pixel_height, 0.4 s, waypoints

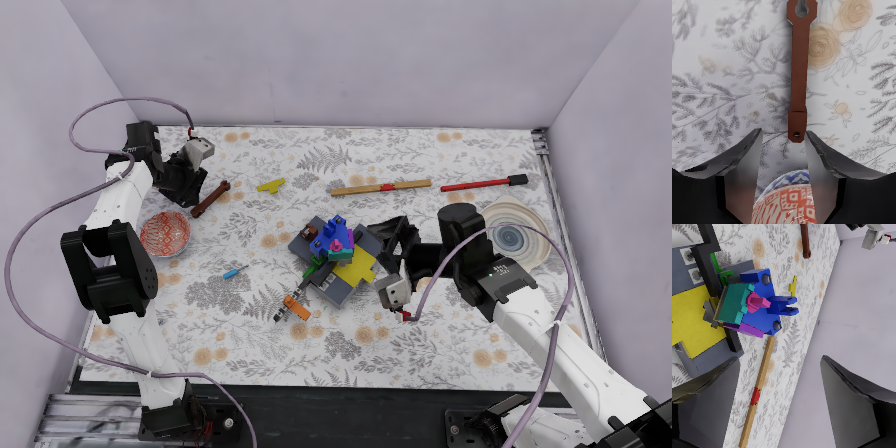R 72 688 307, -86 46 23, -31 -82 48, 65. L -363 844 513, 24 88 41, 80 6 -60, 35. Camera 909, 0 89 46, 100 0 0

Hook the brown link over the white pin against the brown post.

R376246221500501500499 L195198059497502495501
